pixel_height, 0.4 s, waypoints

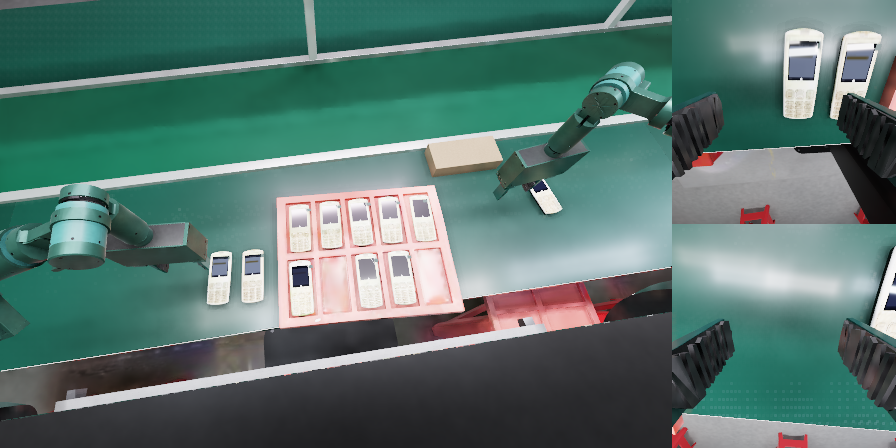R 445 708 406, 0 100 1, 96 0 28, 72. L -326 661 198, 0 100 1, 100 0 8, 80. Base. Head -8 66. Camera 800, 0 91 40, 100 0 0

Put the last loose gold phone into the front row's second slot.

R551175079501497499499 L185264139500500500500 B500500500 E500499
